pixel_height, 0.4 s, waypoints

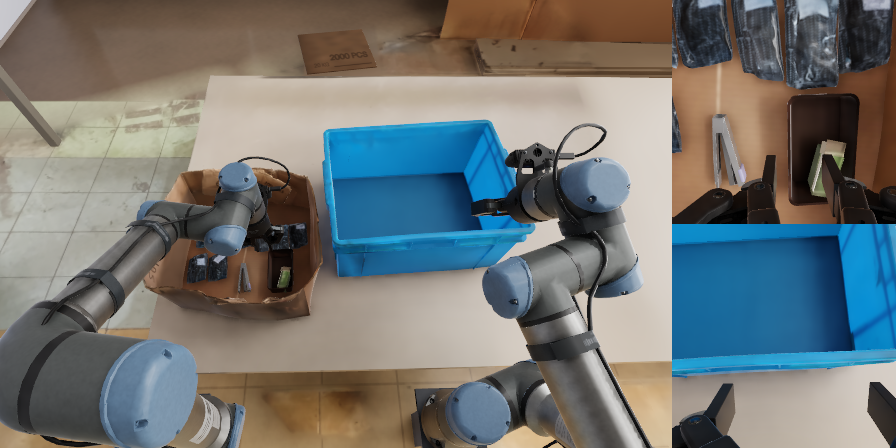R 361 671 464, -2 89 46, 100 0 4, 87. L -183 941 521, 5 100 0, 100 -5 7, 33. Camera 1081, 2 84 54, 100 -2 0

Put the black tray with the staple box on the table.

R496211410500500500501 L268258077500500500501
